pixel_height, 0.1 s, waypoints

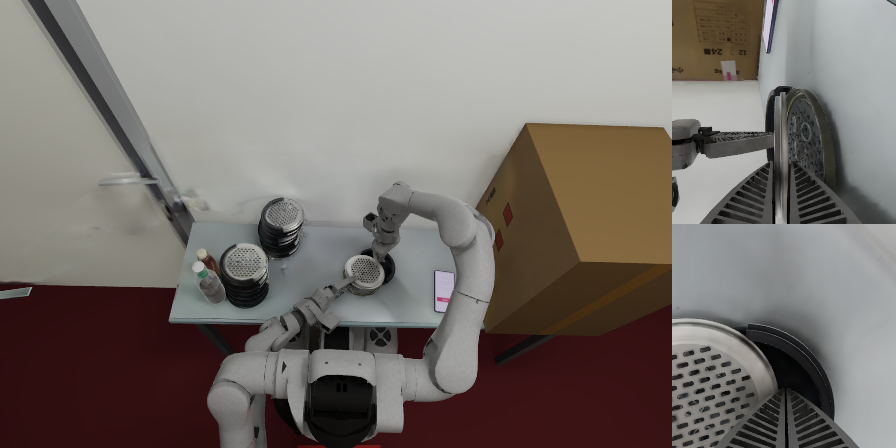R 197 1272 636, 1 100 0, 75 0 67, 0. L 90 1250 537, 72 26 64, -19 97 -17, 12. Camera 1295, 2 85 53, 100 -3 0

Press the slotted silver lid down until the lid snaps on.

R380257040501498501500 L351282048500500500488
